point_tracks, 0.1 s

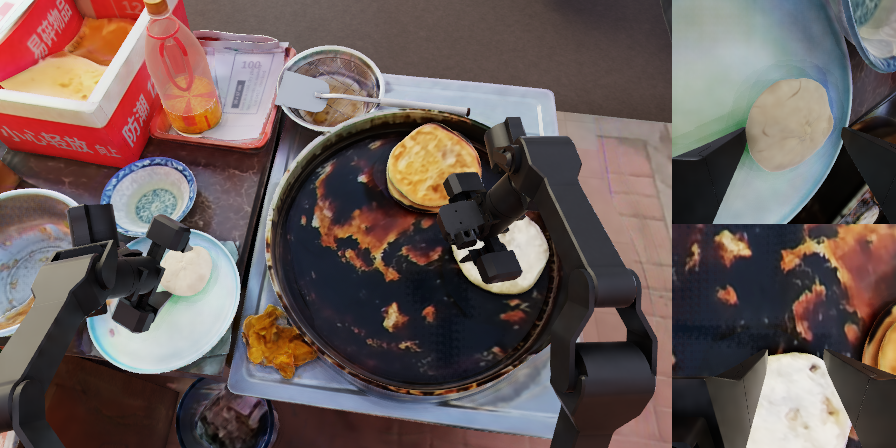R 213 36 740, -24 48 84, -23 -87 43, 51. L -278 83 757, 24 3 97, 42 -91 -7, 86. Camera 753, 0 -46 -89
0: (498.8, 209.4, 0.638)
1: (467.3, 263.7, 0.724)
2: (452.6, 226.8, 0.755)
10: (129.9, 276.8, 0.641)
11: (189.6, 243.7, 0.753)
12: (166.1, 297.8, 0.761)

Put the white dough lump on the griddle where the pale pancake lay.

0: (498.7, 209.3, 0.638)
1: (467.3, 263.9, 0.724)
2: (452.4, 226.5, 0.755)
10: (130.6, 275.2, 0.641)
11: (190.1, 242.4, 0.754)
12: (166.7, 296.5, 0.762)
